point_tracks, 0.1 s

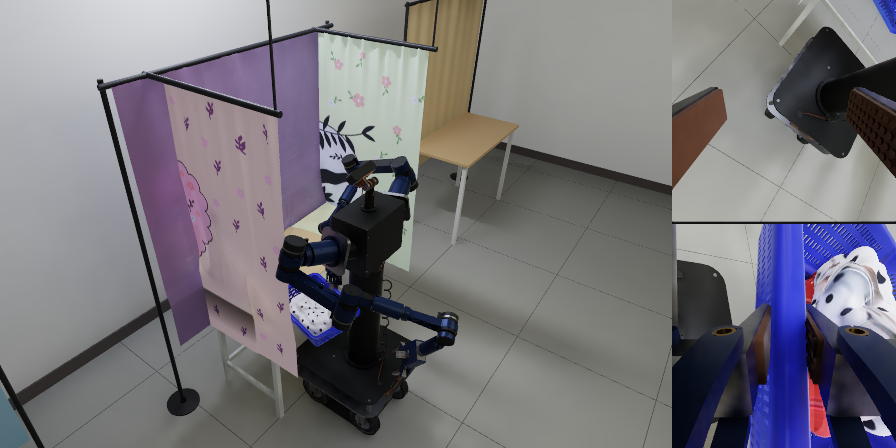R -10 322 2311, -1 97 -25, -63 -20 -75, 17. L 227 547 1952, -46 47 76, 4 -84 54, 75. Camera 1625, 0 -84 -55
0: (334.1, 267.8, 2.341)
1: (336.4, 293.7, 2.325)
2: (331.3, 293.0, 2.298)
10: (411.4, 355.3, 1.862)
11: (393.6, 351.7, 1.978)
12: (394.2, 375.7, 1.927)

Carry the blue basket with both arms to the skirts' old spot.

0: (334.1, 267.8, 2.341)
1: (335.3, 293.6, 2.319)
2: (332.5, 293.2, 2.304)
10: (411.2, 353.1, 1.872)
11: (392.8, 349.4, 1.987)
12: (394.0, 373.5, 1.937)
